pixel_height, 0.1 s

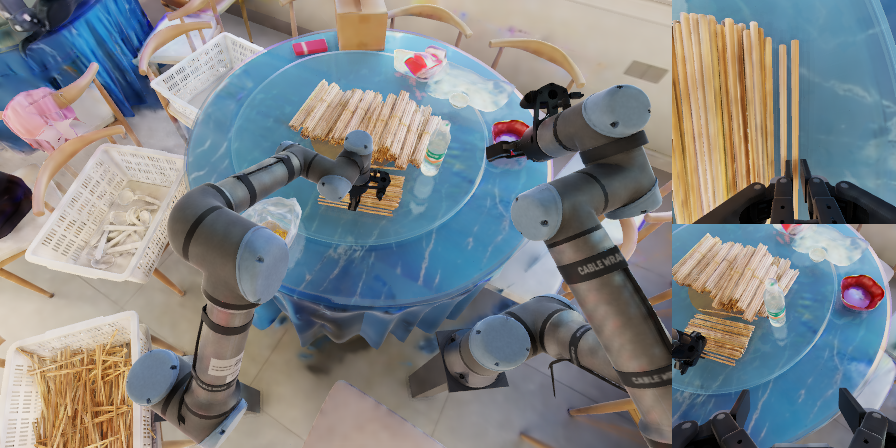R 386 646 545, -6 88 47, 100 3 7, 88. L 47 1014 646, 0 100 0, -21 0 -98, 12. Camera 1063, -1 87 50, 100 2 0

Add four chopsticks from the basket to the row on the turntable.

L355204062500500500508
